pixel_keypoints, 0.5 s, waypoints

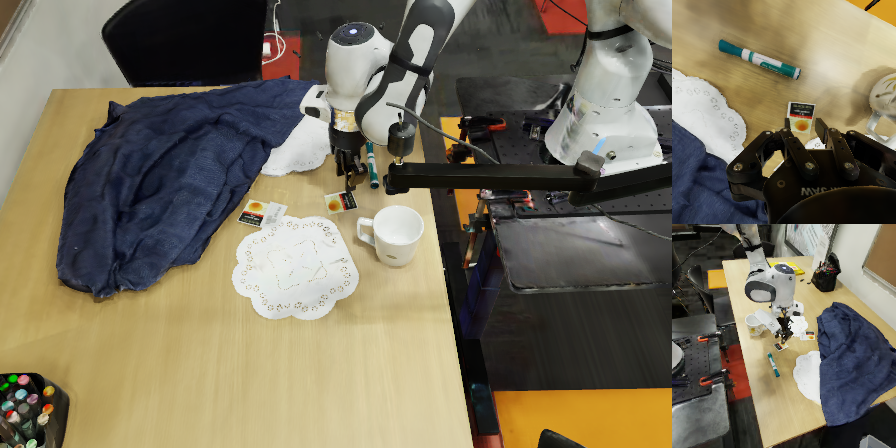R 21 -92 1214, -2 62 79, 39 73 -56, 43. Camera 951, 0 -63 -78

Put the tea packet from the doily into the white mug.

R509381504505429503513459504
